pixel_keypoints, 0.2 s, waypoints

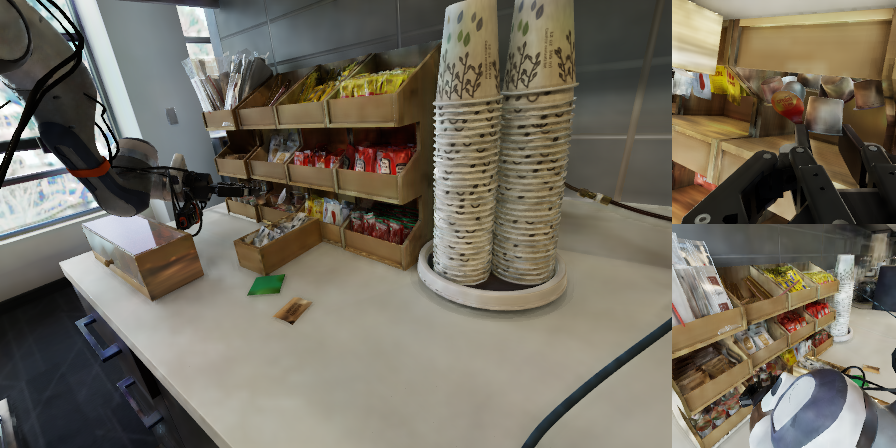R -217 -86 879, 98 7 19, -17 -19 97, 29. Camera 329, -12 -92 -38

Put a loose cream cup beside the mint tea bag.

R370444494417453489418450498
